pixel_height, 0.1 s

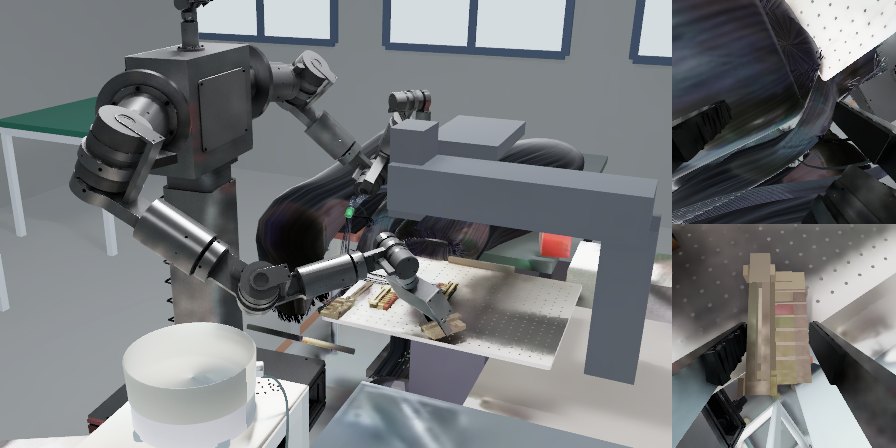R 253 856 1623, 48 83 30, 53 0 -85, 53. L 268 716 2259, 0 100 1, -89 0 -45, 96. Camera 899, 0 34 94, 100 0 0

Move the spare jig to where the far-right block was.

R427321043500472500487 L420192183500500500499
